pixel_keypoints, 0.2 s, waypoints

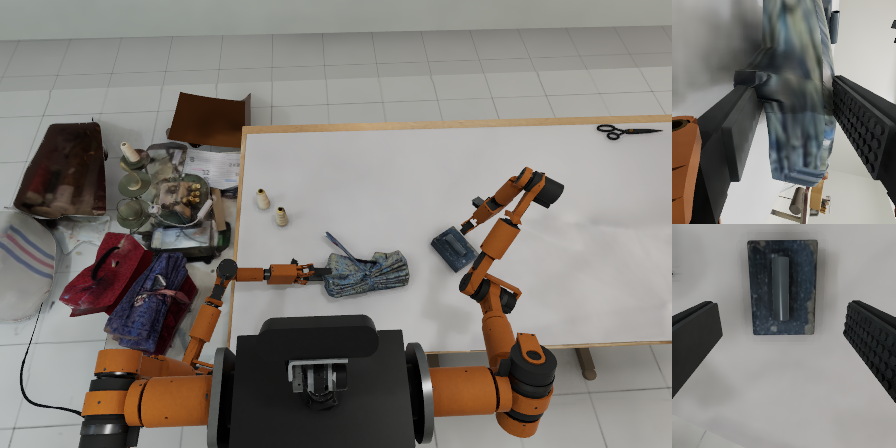R 430 7 1299, -8 37 93, 83 -49 27, 71. L -34 168 1370, 94 4 34, 32 -49 -81, 42. Camera 1359, 1 -48 -88

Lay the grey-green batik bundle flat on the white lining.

R651481500623515499647492501 L455576500494571502485583509
